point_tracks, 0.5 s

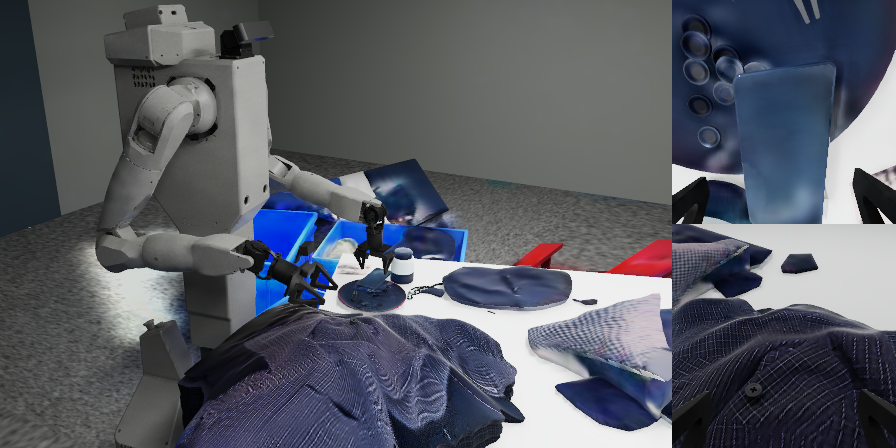R -22 172 1586, 89 42 -20, -35 31 -88, 89. L 136 160 2275, 0 94 35, -85 -18 49, 89. Camera 994, 0 -94 -34
0: (285.1, 272.3, 1.610)
1: (334.7, 284.6, 1.635)
2: (319.0, 302.6, 1.538)
10: (374.6, 237.5, 2.233)
11: (360.8, 265.7, 2.302)
12: (387.7, 272.2, 2.248)

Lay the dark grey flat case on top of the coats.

10: (372.5, 246.8, 2.246)
11: (358.3, 274.3, 2.315)
12: (385.3, 281.4, 2.261)
